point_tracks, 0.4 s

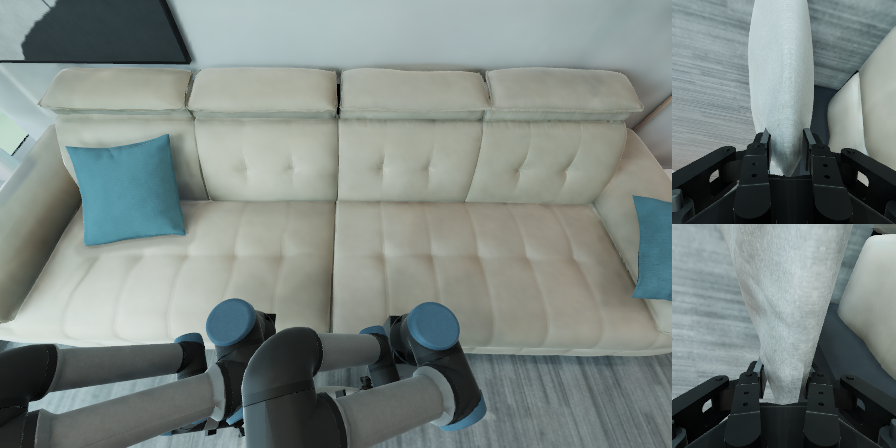R 125 578 981, 30 36 88, -19 -88 43, 28. L -232 598 943, 75 28 59, -17 -79 59, 25. Camera 1501, 0 -51 -86
0: (365.6, 402.2, 0.875)
1: (374.9, 404.2, 0.970)
2: (371.5, 387.9, 0.991)
10: (228.2, 412.5, 0.872)
11: (264.2, 400.9, 0.957)
12: (264.5, 417.1, 0.930)

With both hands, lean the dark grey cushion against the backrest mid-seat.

0: (372.4, 412.2, 0.849)
1: (378.6, 405.6, 0.955)
2: (377.3, 398.7, 0.962)
10: (229.7, 421.3, 0.833)
11: (266.3, 411.5, 0.915)
12: (266.5, 419.1, 0.904)
